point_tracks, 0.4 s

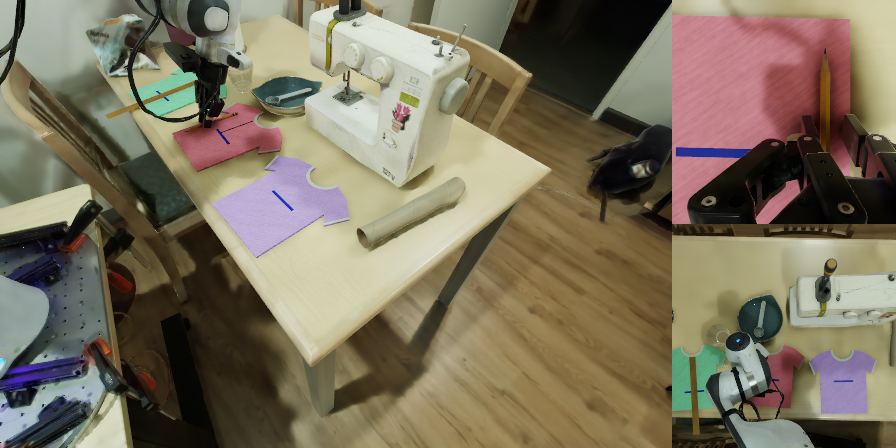R -365 -288 906, -35 76 55, -60 -63 49, 26. Camera 552, 1 -62 -78
0: (211.0, 77.4, 0.840)
1: (208.4, 124.7, 0.894)
2: (201.8, 117.0, 0.917)

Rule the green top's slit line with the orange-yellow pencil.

0: (211.0, 77.6, 0.839)
1: (208.2, 124.9, 0.893)
2: (201.6, 117.2, 0.915)
